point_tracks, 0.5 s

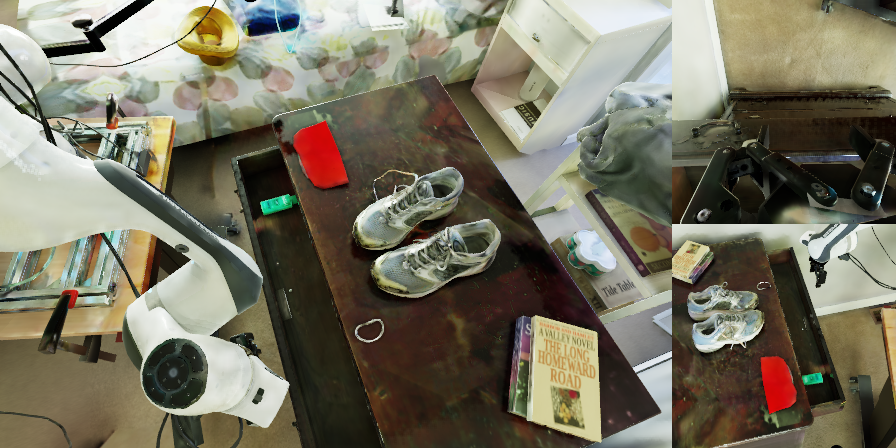R -140 295 700, 10 41 91, -32 -85 42, 88. Camera 731, -1 -46 -89
0: (243.0, 375.7, 0.591)
1: (270.3, 407.3, 0.678)
2: (257.0, 349.4, 0.723)

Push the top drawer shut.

0: (254.1, 379.8, 0.631)
1: (280.8, 409.3, 0.716)
2: (267.6, 354.4, 0.763)
